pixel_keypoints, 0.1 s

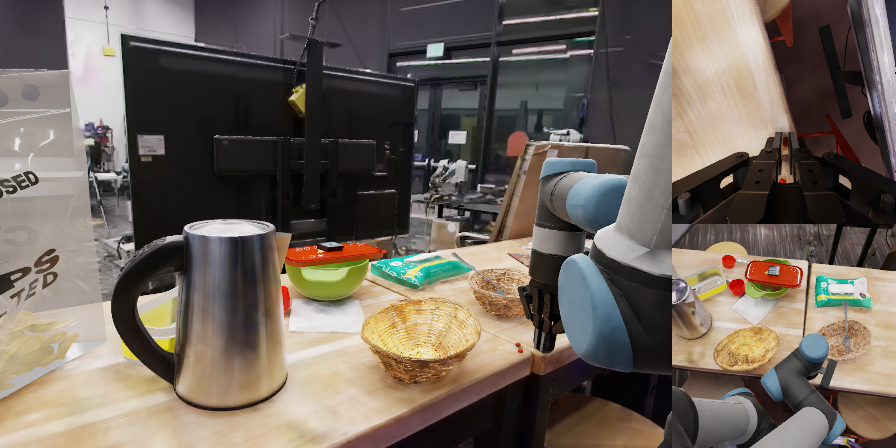R 353 196 697, -4 98 18, 29 18 -94, 7. Camera 324, 3 -98 -18

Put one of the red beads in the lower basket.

R716569499702666495711673504
